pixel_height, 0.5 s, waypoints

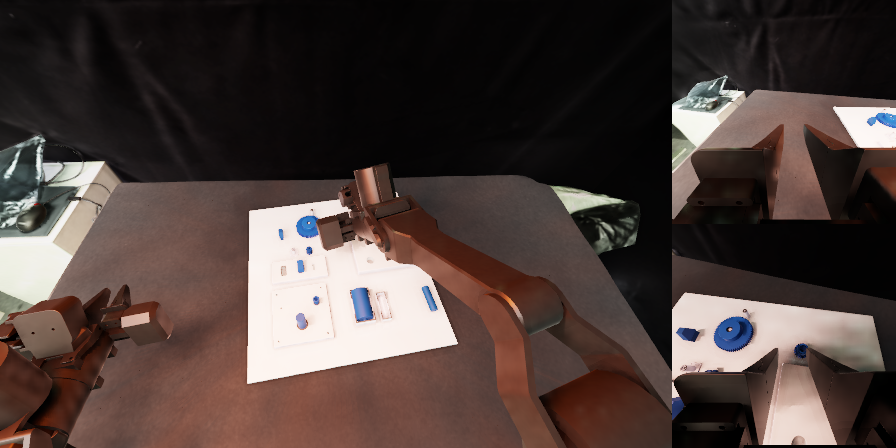R 44 500 373, -22 73 64, 94 0 33, 32. L -341 418 168, -20 31 93, 98 0 21, 23. Camera 556, 1 81 59, 100 -1 0

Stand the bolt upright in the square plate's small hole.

R363223057503503501501 L115294138500500500500
